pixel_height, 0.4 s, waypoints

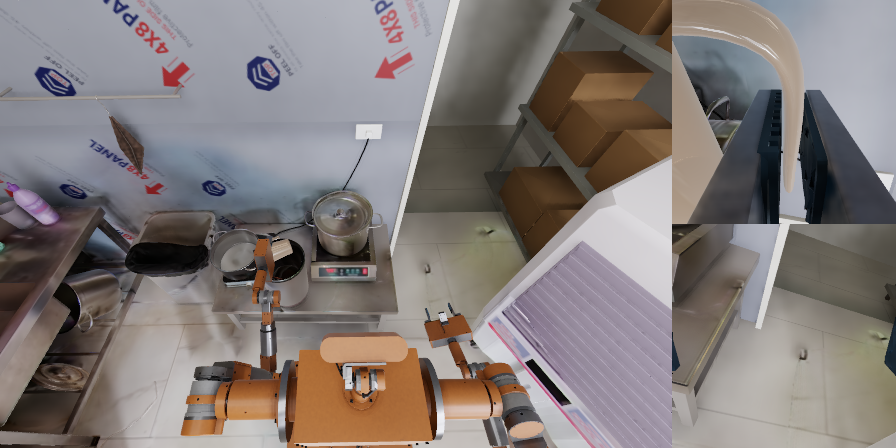R 425 1198 481, -1 39 92, 95 -28 13, 88. L -295 1006 714, -1 18 98, 1 -98 18, 7. Camera 1488, -1 78 62, 100 1 0

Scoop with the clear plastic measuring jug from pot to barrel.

R438310288500500500500 L271240483500502502493
